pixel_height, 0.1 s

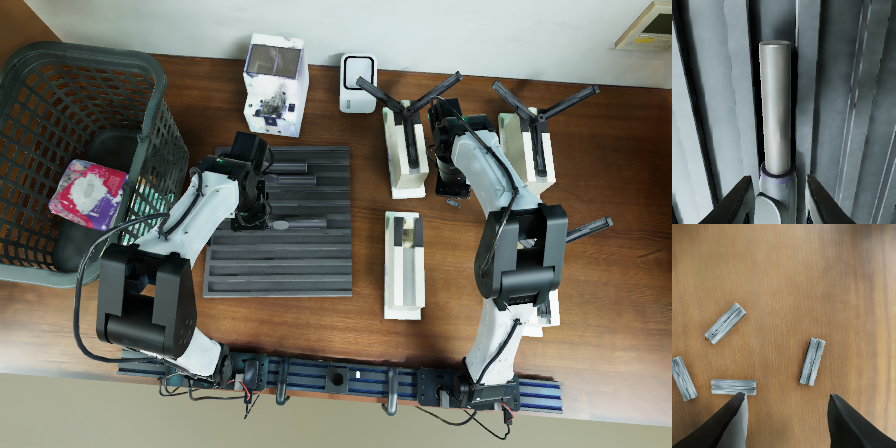R 273 833 348, 32 95 2, -18 9 -98, 38. L -165 830 276, 1 100 6, -2 -6 100, 24. Camera 897, 1 95 30, 100 -1 0

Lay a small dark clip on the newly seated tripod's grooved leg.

R458191052497503499501 L257218067500500500499
